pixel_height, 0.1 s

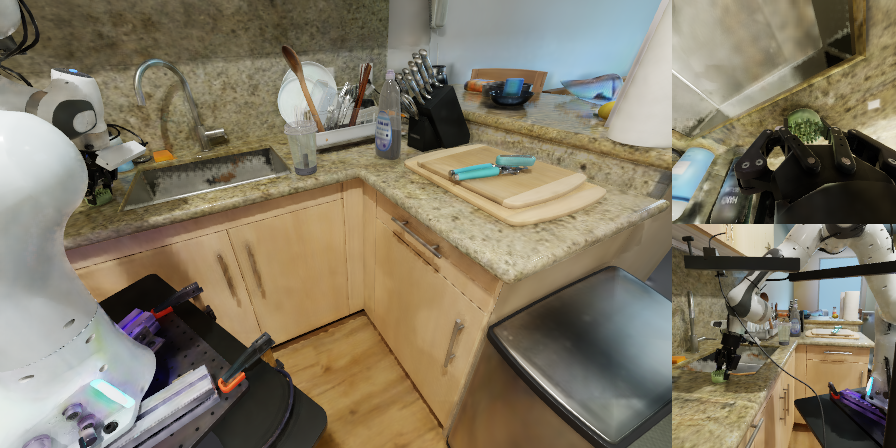R -728 339 734, -35 94 4, -9 0 -100, 56. Camera 513, -3 55 84, 100 6 0

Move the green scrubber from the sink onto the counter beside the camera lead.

R100197175500500500466
